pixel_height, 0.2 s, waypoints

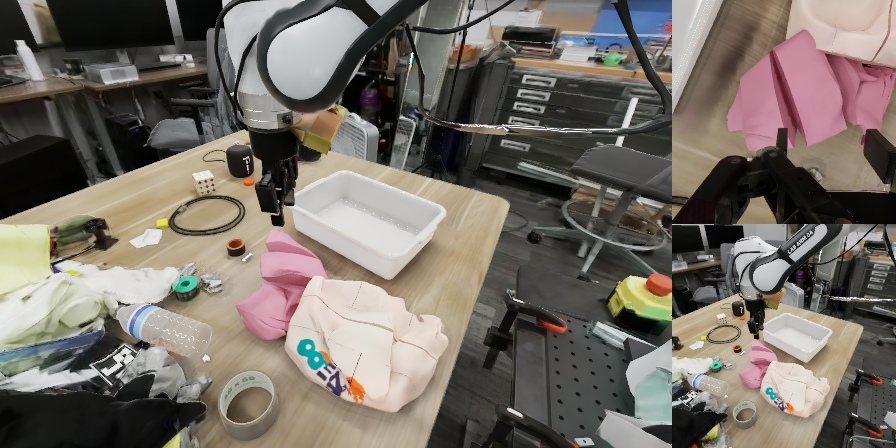R -88 320 489, 2 100 3, -18 3 -98, 56. Camera 540, 1 58 82, 100 -2 0

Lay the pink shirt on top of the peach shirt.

R282197252497499502501
